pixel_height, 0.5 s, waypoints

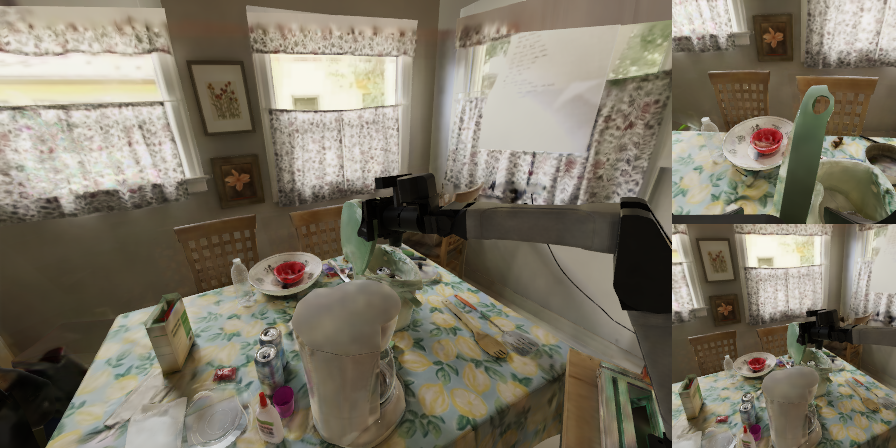R 77 280 646, -51 21 83, 86 6 51, 69. Camera 662, -2 36 93, 100 7 0

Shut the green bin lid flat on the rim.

R382223389483499529484
